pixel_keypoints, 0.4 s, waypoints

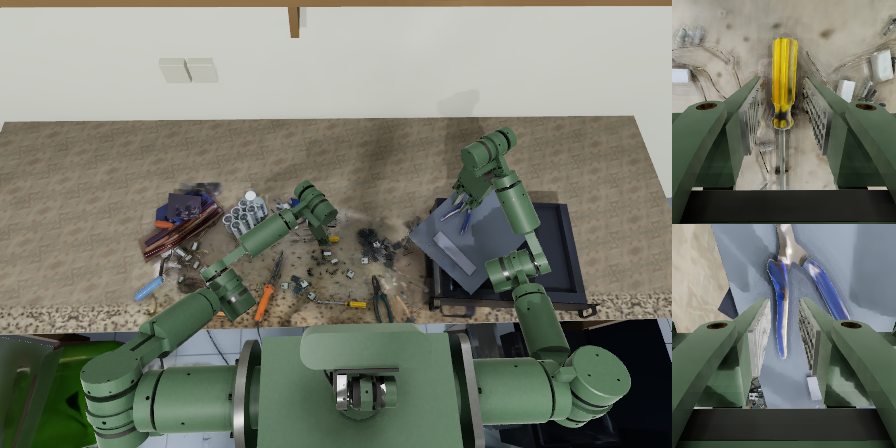R 383 -59 1235, -1 40 92, 54 77 -33, 22. L -31 47 1352, 15 39 91, 5 91 -40, 30. Camera 1283, 2 -40 -92

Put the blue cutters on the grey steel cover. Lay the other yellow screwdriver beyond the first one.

R640433468621453473633472470 L484501502491525507491518498
